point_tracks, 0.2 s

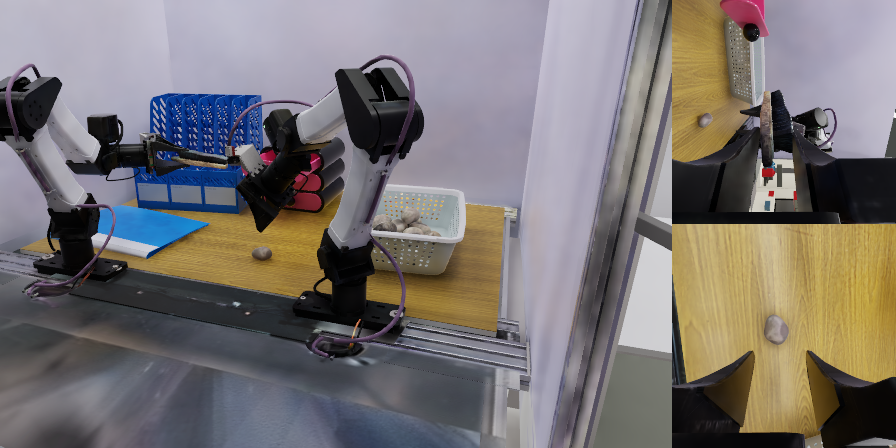R -158 -14 1097, -58 54 61, 32 -53 78, 53. L -367 -162 1201, 95 -8 29, 2 -94 -35, 32. Camera 493, 0 -93 -36
0: (293.2, 185.8, 1.024)
1: (257.0, 226.7, 1.069)
2: (271.4, 209.4, 1.126)
10: (130.8, 159.0, 1.167)
11: (183.2, 146.2, 1.192)
12: (185.0, 167.3, 1.210)

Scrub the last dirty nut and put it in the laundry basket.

0: (292.6, 186.0, 1.026)
1: (256.5, 227.1, 1.069)
2: (271.0, 209.9, 1.127)
10: (130.7, 159.0, 1.167)
11: (183.8, 152.8, 1.198)
12: (184.4, 160.9, 1.205)
